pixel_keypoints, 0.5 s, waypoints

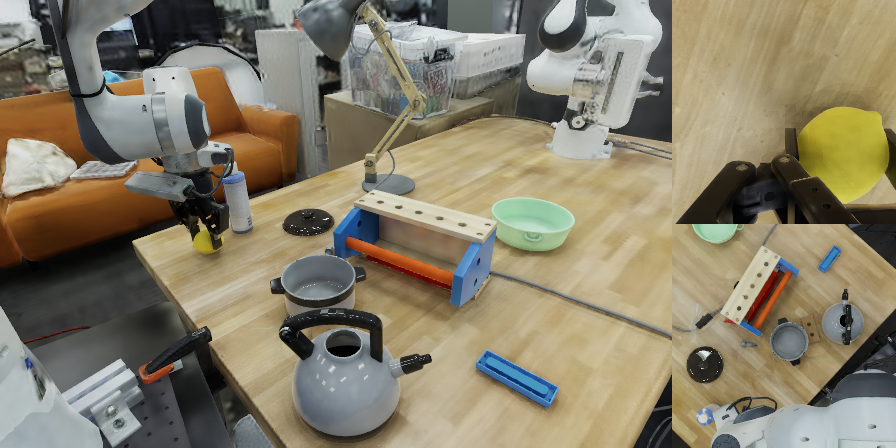R -274 37 829, 5 88 48, -89 -17 41, 53. Camera 448, -5 -87 -48

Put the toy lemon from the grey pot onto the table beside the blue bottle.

R361446507379526517367521497
